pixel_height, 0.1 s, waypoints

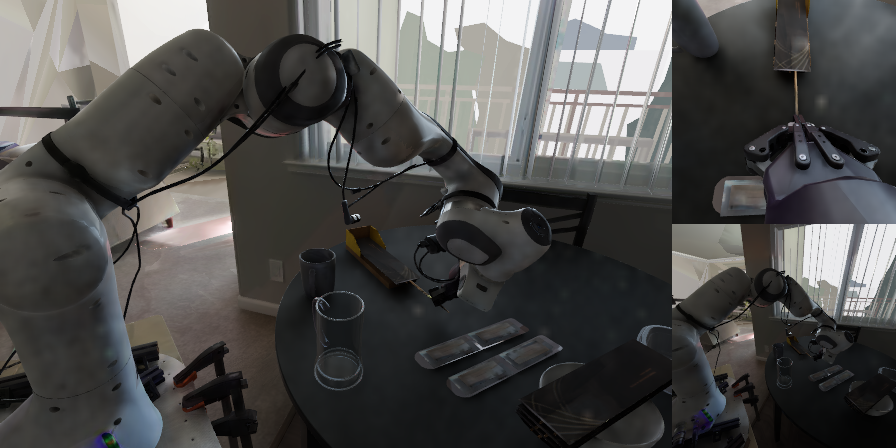R 246 525 772, -26 80 55, 91 0 42, 4. Camera 562, 0 39 92, 100 -1 0

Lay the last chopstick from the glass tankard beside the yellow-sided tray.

R436299036499500499496
